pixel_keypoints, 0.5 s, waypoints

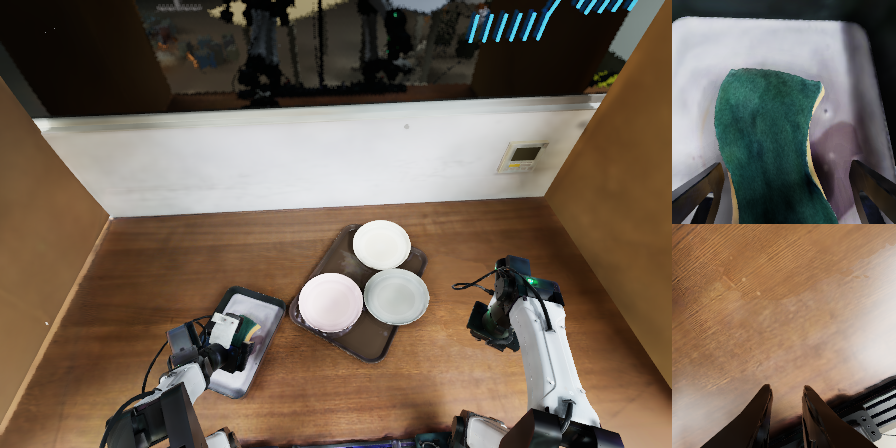R 332 258 745, 6 60 80, 85 39 -35, 19. L -256 311 865, 27 0 96, 94 21 -26, 75. Camera 889, -1 -65 -76

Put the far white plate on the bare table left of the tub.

R664641500635662502655677499 L370676439417656449381639447
